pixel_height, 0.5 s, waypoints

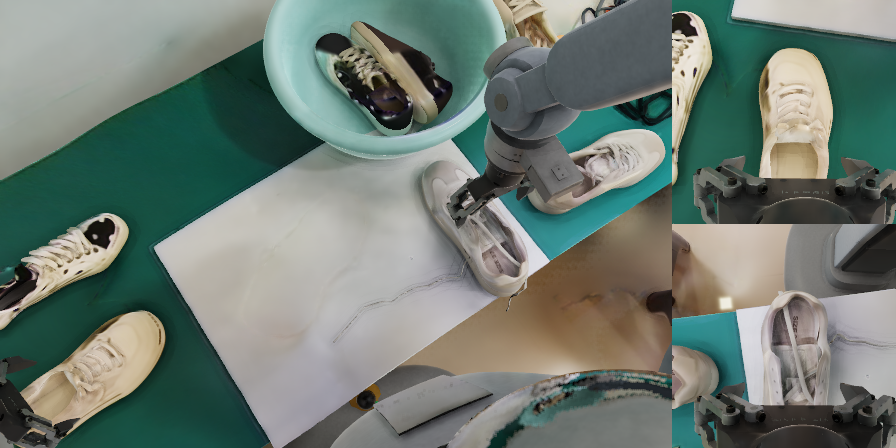R 227 860 287, 5 99 -12, -90 0 -43, 101. L -391 884 32, 21 95 21, 68 1 -73, 102. Camera 952, 0 95 30, 100 0 0

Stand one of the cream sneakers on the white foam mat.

R529184163511515504501 L080385026500500499501
